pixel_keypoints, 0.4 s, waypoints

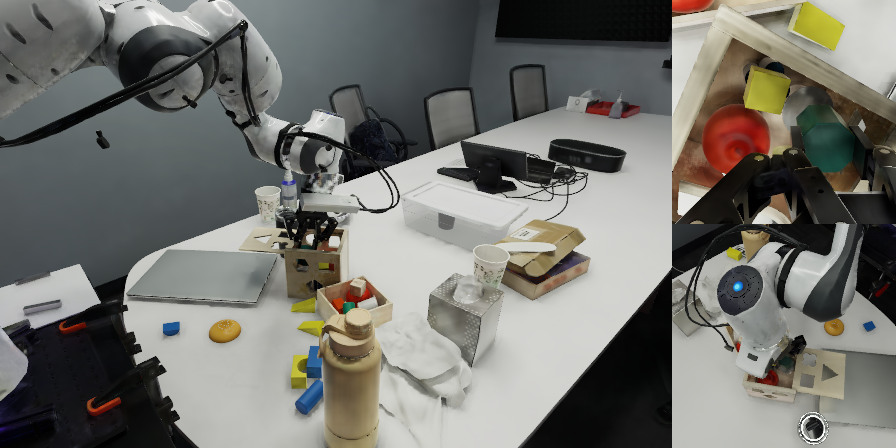R -76 66 1059, -18 91 37, -93 -4 -36, 38. Camera 646, -1 -90 -44

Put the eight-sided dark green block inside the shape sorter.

R482483508479547502471548515
